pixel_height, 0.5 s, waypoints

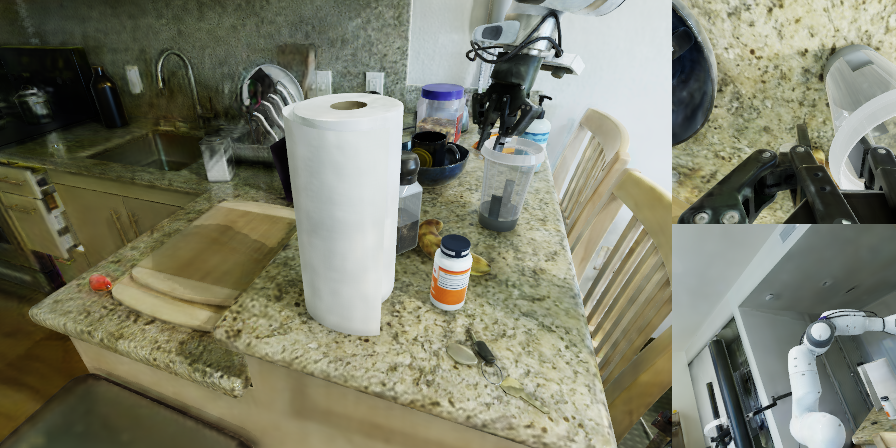R 286 254 687, -18 98 -10, 46 -1 -89, 32. Camera 395, -2 52 85, 100 3 0

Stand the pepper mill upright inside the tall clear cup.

R491118198501500500539
